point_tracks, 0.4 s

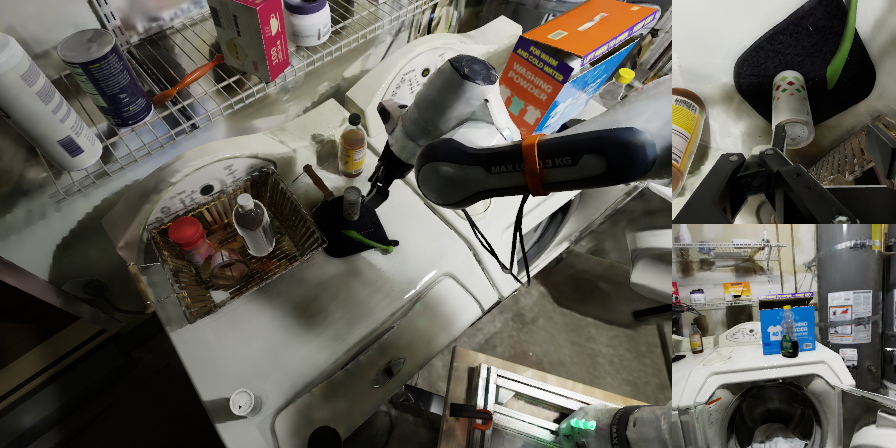R 71 -68 779, -34 42 84, -29 80 -52, 58. Camera 782, 0 -51 -86
0: (396.3, 160.8, 0.677)
1: (373.7, 178.8, 0.799)
2: (364.7, 206.5, 0.758)

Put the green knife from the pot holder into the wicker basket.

0: (430.7, 199.1, 0.669)
1: (402.9, 209.0, 0.791)
2: (393.8, 238.8, 0.753)
